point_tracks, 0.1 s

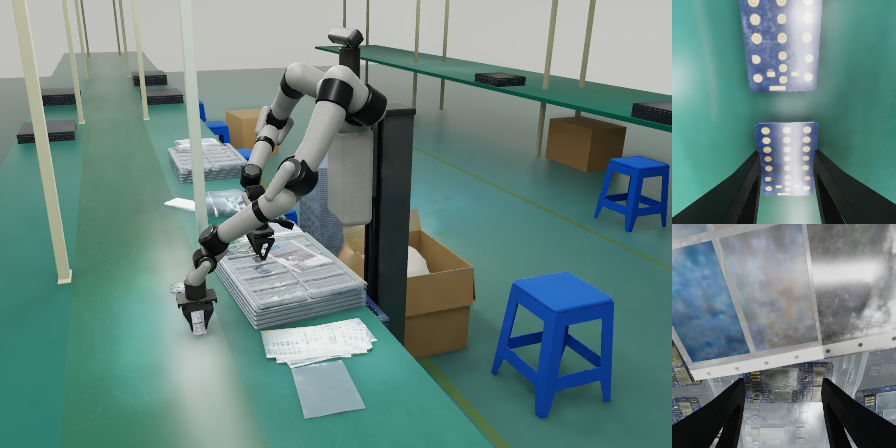R -239 95 1965, 0 94 35, 43 32 -85, 49. L -371 276 1680, 0 94 34, 94 -11 31, 33. Base. Camera 853, 0 -94 -34
0: (259.1, 218.2, 1.923)
1: (257.1, 250.0, 1.994)
2: (264.2, 257.9, 1.936)
10: (195.4, 285.8, 1.639)
11: (208.7, 324.4, 1.688)
12: (188.8, 327.6, 1.672)
base: (0.000, 0.000, 0.000)

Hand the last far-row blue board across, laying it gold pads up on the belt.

0: (259.3, 218.5, 1.921)
1: (256.5, 249.5, 1.999)
2: (265.3, 259.2, 1.926)
10: (195.3, 285.7, 1.640)
11: (207.8, 324.5, 1.688)
12: (189.6, 327.5, 1.672)
